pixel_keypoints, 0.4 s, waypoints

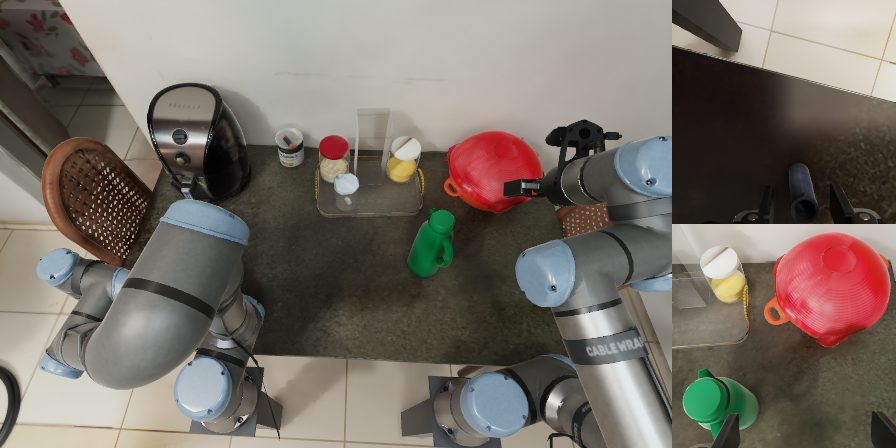R 400 -63 750, 2 3 100, 100 4 -2, 88. L -565 245 1003, 0 52 85, -98 18 -11, 42. Camera 1035, 0 -52 -85

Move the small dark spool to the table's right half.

L275612506293635507302633503
